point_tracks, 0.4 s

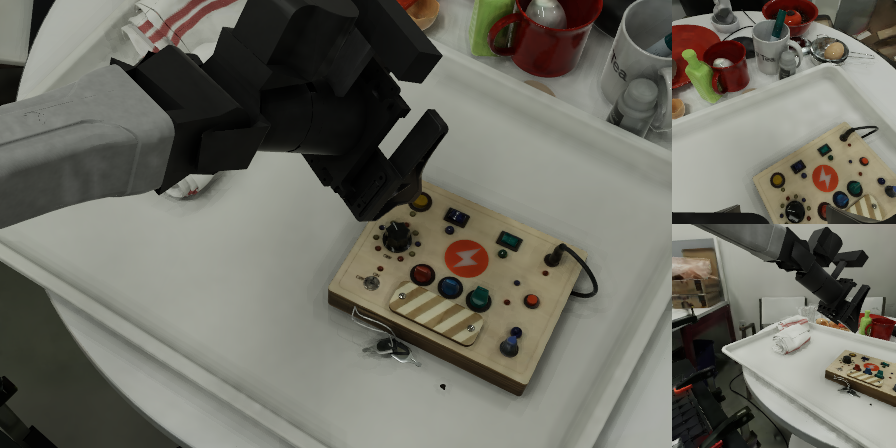R 40 -52 809, 69 -2 73, 50 74 -45, 74. Camera 817, 0 -52 -86
0: (279.4, 157.7, 0.722)
1: (355.2, 123.7, 0.831)
2: (414.0, 203.3, 0.788)

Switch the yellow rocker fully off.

0: (271.8, 154.2, 0.712)
1: (350.0, 118.7, 0.820)
2: (409.1, 199.8, 0.778)
